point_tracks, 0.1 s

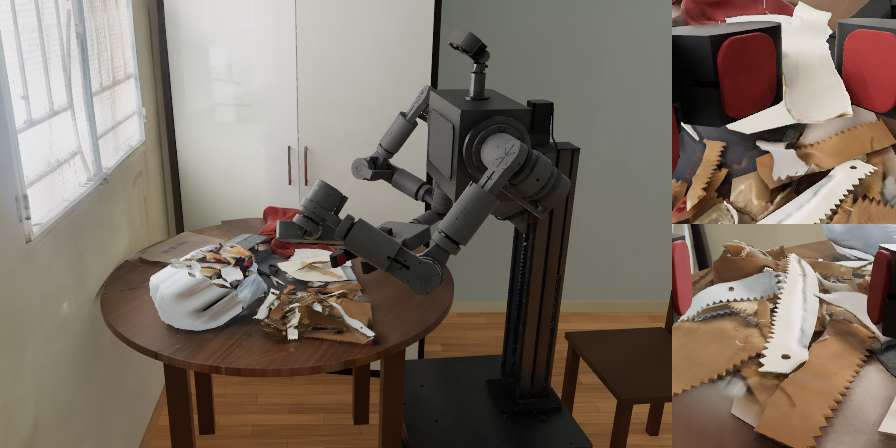R 42 115 1996, -69 34 -64, -70 -8 71, 106. L -45 41 1913, 4 9 100, 99 9 -5, 3. Camera 880, 0 -94 -34
0: (376.9, 248.3, 2.073)
1: (366.1, 266.1, 1.951)
2: (335.2, 260.7, 2.040)
10: (316.8, 235.7, 1.793)
11: (323.8, 239.1, 1.912)
12: (315.8, 238.3, 1.913)

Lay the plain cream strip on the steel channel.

0: (378.1, 248.9, 2.071)
1: (366.9, 266.5, 1.950)
2: (336.4, 261.6, 2.040)
10: (317.3, 235.9, 1.793)
11: (324.1, 239.5, 1.912)
12: (316.9, 238.8, 1.913)
